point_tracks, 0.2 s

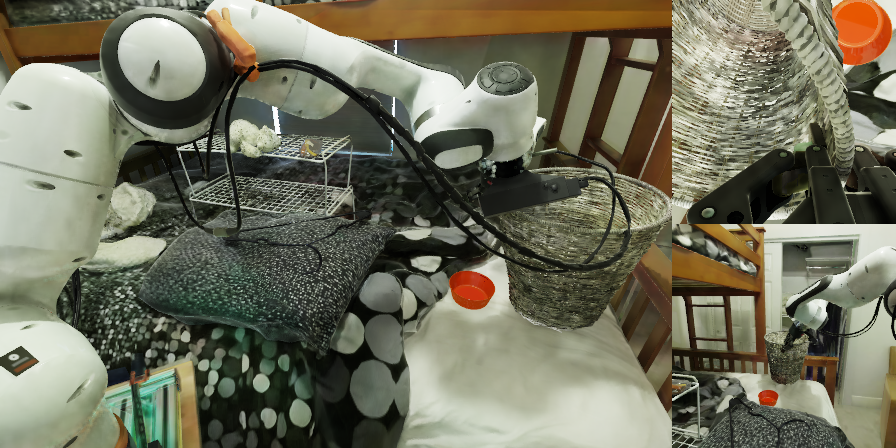R 354 -33 727, 38 48 79, -93 23 30, 11. Camera 629, -5 -87 -48
0: (501.9, 175.1, 0.632)
1: (509.0, 206.8, 0.722)
2: (493.7, 210.3, 0.731)

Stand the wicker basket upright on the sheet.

0: (485.8, 194.4, 0.580)
1: (493.1, 225.7, 0.673)
2: (482.3, 227.7, 0.679)
